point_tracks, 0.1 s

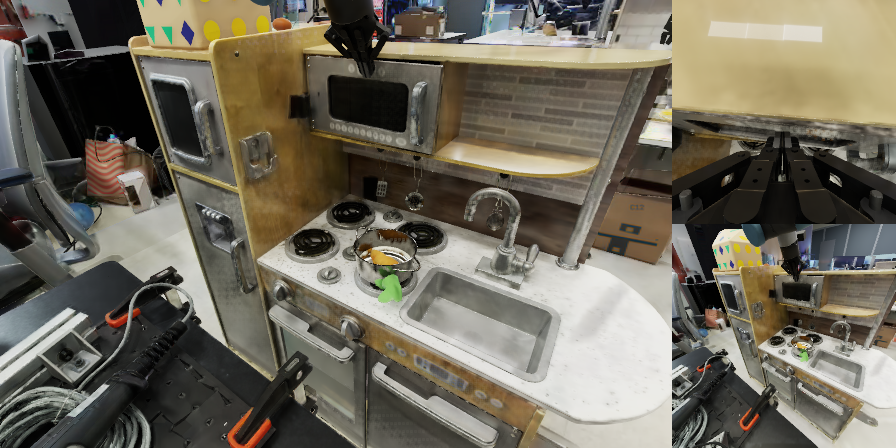R 57 -294 663, 30 48 83, 85 25 -46, 1. Camera 516, -4 -84 -54
0: (349.1, 2.7, 0.563)
1: (361.4, 66.1, 0.667)
2: (371.5, 66.7, 0.658)

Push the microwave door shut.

0: (346.8, -2.2, 0.550)
1: (350.2, 63.1, 0.663)
2: (380.0, 64.6, 0.635)
